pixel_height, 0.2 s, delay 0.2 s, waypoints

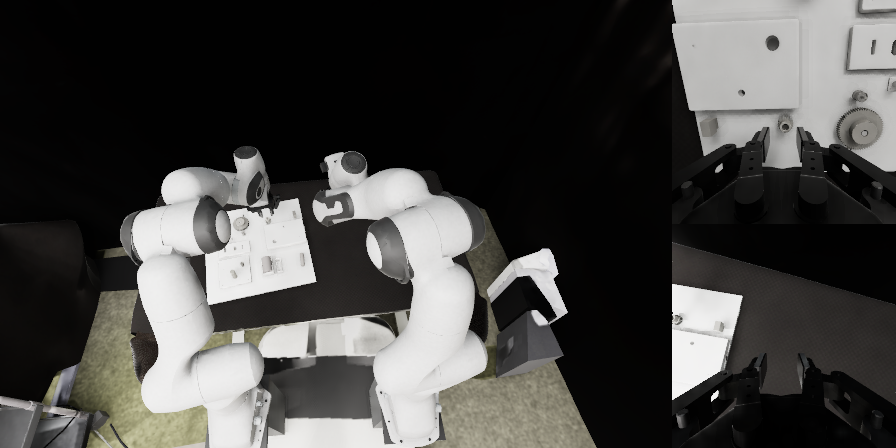R -9 1015 799, -16 91 39, 92 0 39, 34. L -273 1121 795, 2 100 2, -98 2 -20, 30. Camera 1194, 0 83 55, 100 1 0

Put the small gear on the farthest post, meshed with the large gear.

R335194179500499500499 L267212057500497502499
